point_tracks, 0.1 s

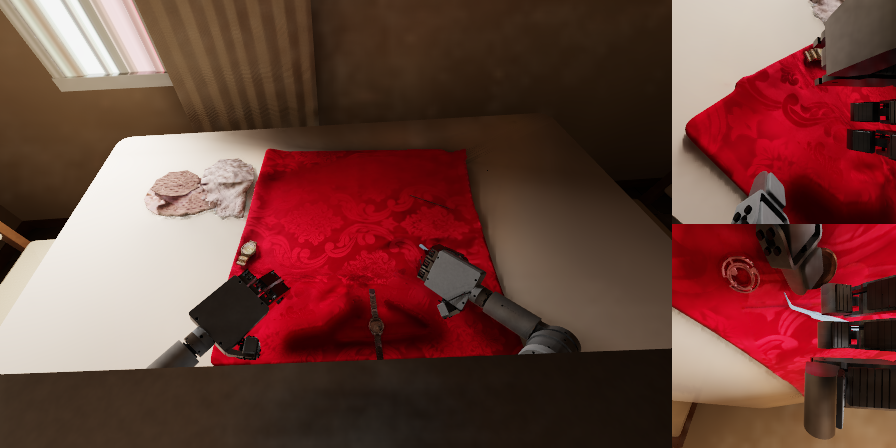R 298 135 777, 49 14 86, 41 83 -37, 9, tips -60 -80 124, -60 -94 118, -35 -109 117, -6 -90 64. L -168 206 638, -5 60 80, 21 -77 60, 85, tips -58 67 139, -77 161 130, -56 189 129, -11 105 32. Base. Camera 717, -2 -62 -78
0: (439.2, 275.0, 0.674)
1: (444.6, 269.7, 0.782)
2: (450.7, 279.6, 0.771)
3: (-0.060, -0.080, 0.124)
4: (-0.060, -0.094, 0.118)
5: (-0.035, -0.109, 0.117)
6: (-0.006, -0.090, 0.064)
10: (249.1, 295.8, 0.542)
11: (267.7, 295.8, 0.669)
12: (250.0, 342.2, 0.606)
13: (-0.058, 0.067, 0.139)
14: (-0.077, 0.161, 0.130)
15: (-0.056, 0.189, 0.129)
16: (-0.011, 0.105, 0.032)
base: (0.000, 0.000, 0.000)

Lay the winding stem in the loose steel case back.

0: (439.3, 273.6, 0.670)
1: (444.5, 268.1, 0.779)
2: (451.0, 278.5, 0.767)
10: (249.0, 295.6, 0.542)
11: (267.8, 295.4, 0.669)
12: (249.8, 342.4, 0.606)
14: (-0.076, 0.160, 0.130)
15: (-0.056, 0.188, 0.129)
base: (0.000, 0.000, -0.001)
